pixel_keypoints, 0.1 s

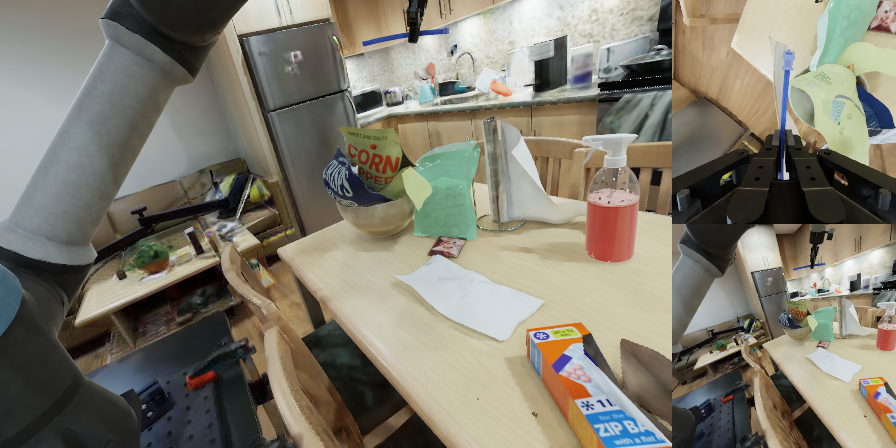R 179 -438 767, 5 57 82, -34 78 -52, 3. Camera 457, -24 -89 -38

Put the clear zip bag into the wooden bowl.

R578187603572263585571269590
